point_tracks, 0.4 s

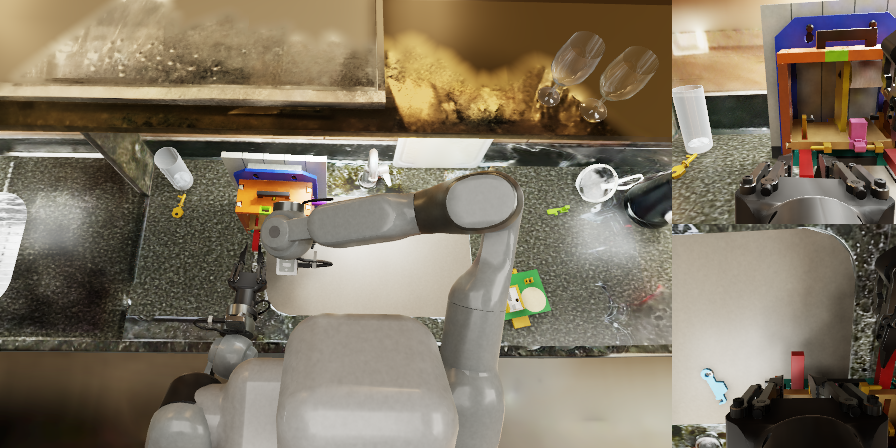R -91 42 1142, 1 8 100, -100 -3 1, 30. L -207 58 1150, 3 -83 56, 100 6 2, 31. Camera 1217, 1 -33 -94
0: (294.7, 238.5, 1.022)
1: (309.6, 241.1, 1.142)
2: (289.5, 240.5, 1.142)
10: (246.7, 290.2, 1.082)
11: (263.8, 247.5, 1.150)
12: (243.3, 246.4, 1.149)

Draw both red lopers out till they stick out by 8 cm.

0: (294.1, 239.8, 1.023)
1: (308.6, 242.2, 1.142)
2: (288.1, 241.1, 1.142)
10: (246.7, 290.2, 1.082)
11: (263.8, 247.5, 1.150)
12: (243.4, 246.4, 1.149)
